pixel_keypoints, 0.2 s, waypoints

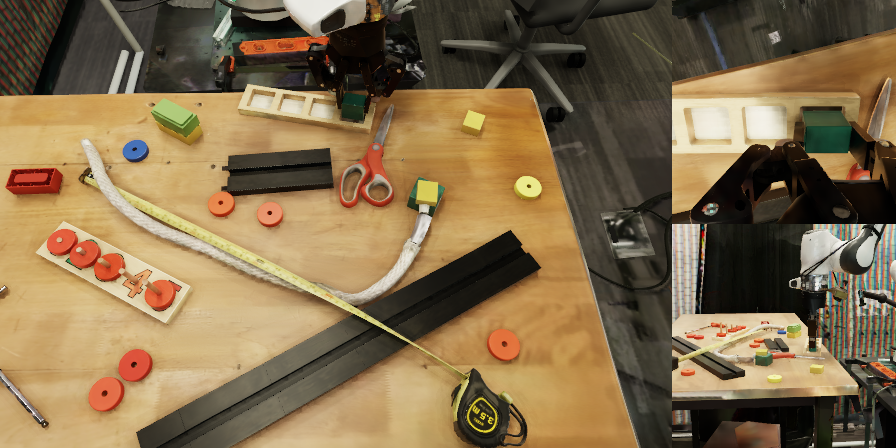R 28 -189 666, 1 47 89, 98 18 -10, 34. Camera 541, -1 -46 -89

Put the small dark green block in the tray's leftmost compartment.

R521226505512321502524324507
